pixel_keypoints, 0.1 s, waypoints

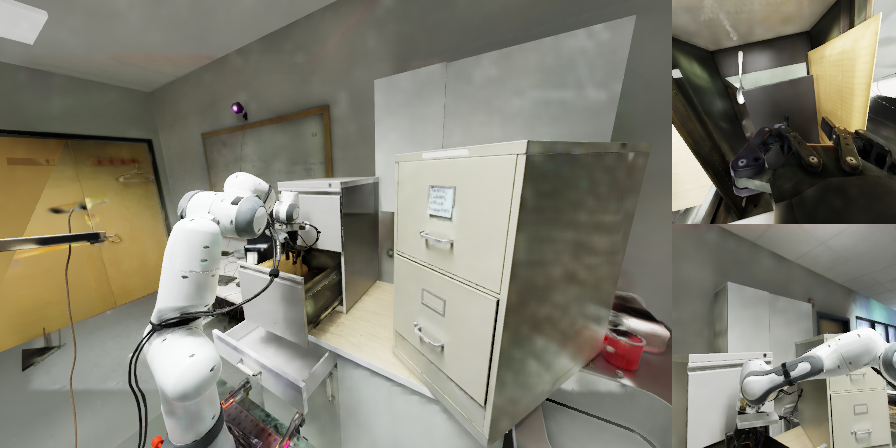R -221 180 1160, -4 95 32, -71 -26 66, 56. Camera 734, -5 -97 -23

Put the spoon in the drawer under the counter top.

R456526486460564480452558473
